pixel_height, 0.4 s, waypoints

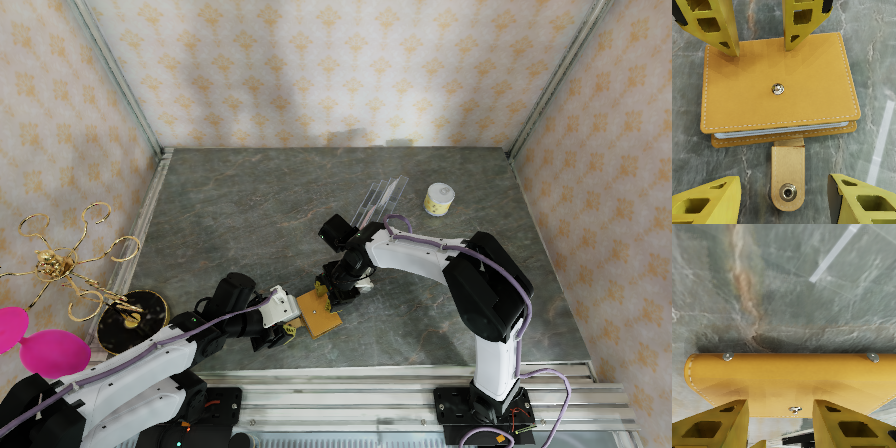R -14 799 319, -44 87 -22, 47 1 -88, 29. L -93 792 268, 65 71 28, 38 1 -92, 39. Camera 829, 2 83 56, 100 -2 0

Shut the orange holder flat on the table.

R325305024498499498501 L287324031498501501501
